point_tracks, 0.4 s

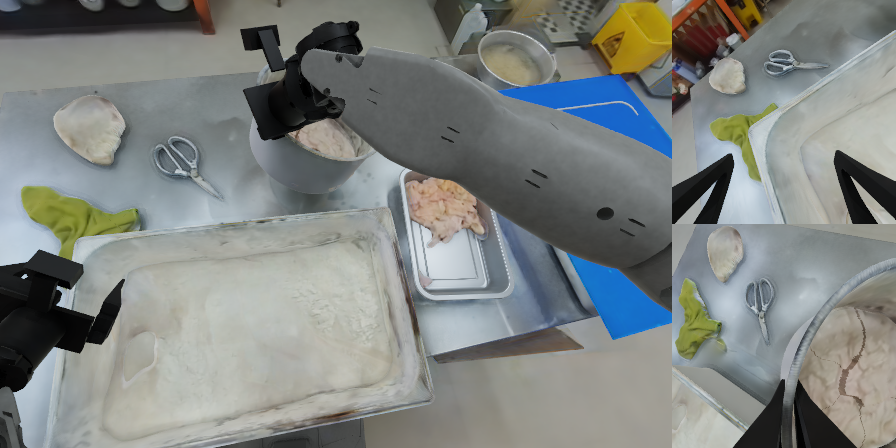R -113 -163 507, -53 -1 85, 77 -42 48, 8. L -358 74 451, -9 -49 87, 84 43 33, 89. Camera 663, 8 -38 -92
0: (297.8, 97.6, 0.406)
1: (258.0, 124.4, 0.501)
2: (273.1, 119.9, 0.514)
10: (18.1, 345.6, 0.347)
11: (124.8, 289.9, 0.468)
12: (40.1, 261.1, 0.433)

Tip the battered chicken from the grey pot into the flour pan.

0: (296.1, 48.9, 0.313)
1: (229.6, 93.8, 0.390)
2: (242.3, 90.5, 0.403)
10: (18.3, 345.6, 0.347)
11: (124.9, 289.8, 0.468)
12: (40.4, 261.1, 0.433)
